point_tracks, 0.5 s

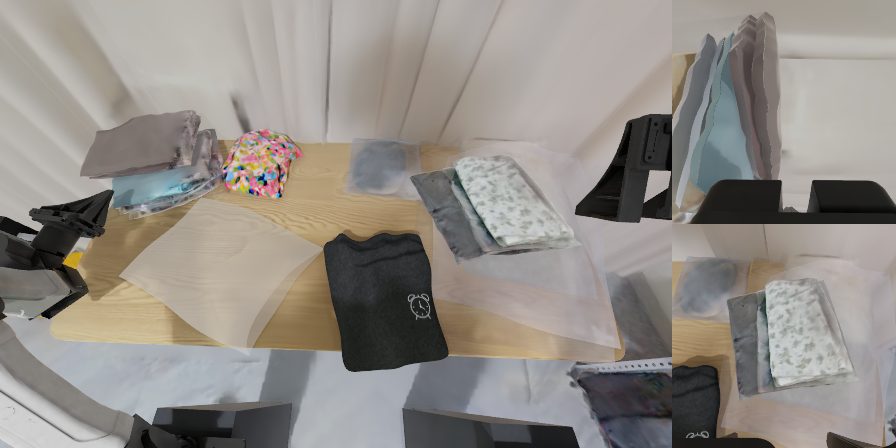R 345 -15 329, 2 -14 99, 100 3 -1, 73. L -491 -63 578, 14 -87 47, -2 -47 -88, 0. Camera 571, 0 -54 -84
0: (771.7, 225.3, 0.211)
1: (577.8, 210.5, 0.330)
2: (655.0, 212.9, 0.329)
10: (75.1, 245.5, 0.522)
11: (104.7, 192.2, 0.569)
12: (111.8, 197.5, 0.587)

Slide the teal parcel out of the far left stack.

0: (771.6, 225.1, 0.211)
1: (577.8, 210.5, 0.330)
2: (654.9, 212.9, 0.329)
10: (80.2, 232.9, 0.526)
11: (112.2, 186.7, 0.593)
12: (118.0, 193.1, 0.608)
